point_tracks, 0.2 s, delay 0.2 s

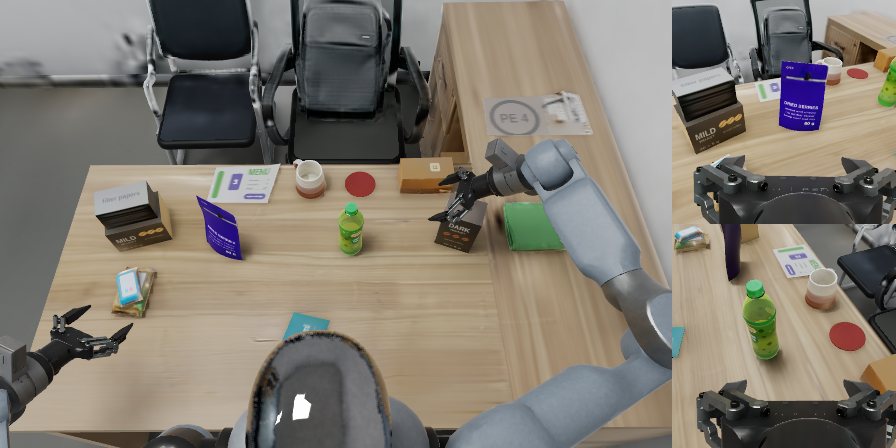R 231 -51 1144, -61 22 76, 33 -81 49, 103. L -461 186 993, 32 -36 87, 93 31 -21, 103. Camera 1197, -1 -50 -87
0: (475.4, 188.5, 1.052)
1: (427.4, 223.2, 1.114)
2: (439.3, 182.7, 1.174)
10: (64.6, 348.7, 0.888)
11: (137.2, 325.1, 0.980)
12: (87.7, 304.1, 1.006)

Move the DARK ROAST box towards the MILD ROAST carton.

0: (518.5, 187.9, 1.078)
1: (472.9, 224.9, 1.144)
2: (481.4, 184.4, 1.203)
